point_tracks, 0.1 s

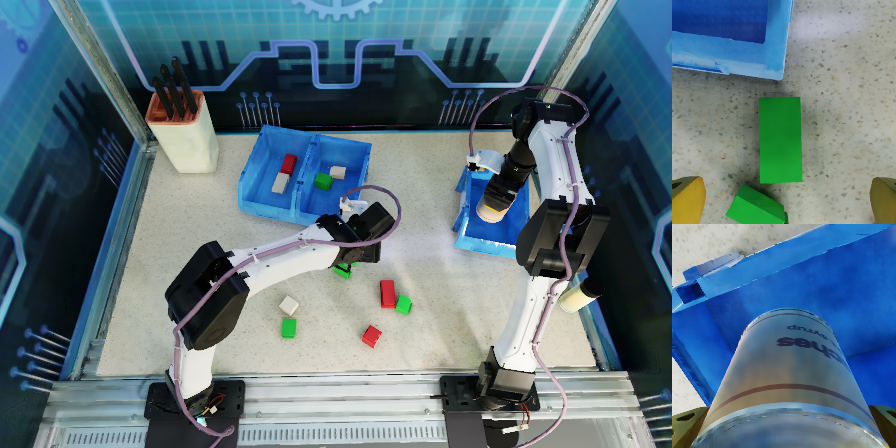R 383 -67 940, -2 51 86, 54 -72 44, 68. L 38 49 926, 7 1 100, 100 5 -7, 73. Camera 918, 1 -51 -86
0: (519.9, 162.6, 0.837)
1: (491.9, 208.6, 0.920)
2: (505.6, 182.7, 0.959)
10: (350.6, 247.2, 0.806)
11: (372.6, 246.2, 0.923)
12: (332.5, 243.8, 0.929)

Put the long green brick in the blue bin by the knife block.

0: (524.0, 162.1, 0.831)
1: (499.3, 202.5, 0.924)
2: (506.4, 188.8, 0.944)
10: (352.1, 253.4, 0.825)
11: (371.2, 251.6, 0.944)
12: (331.5, 249.1, 0.946)
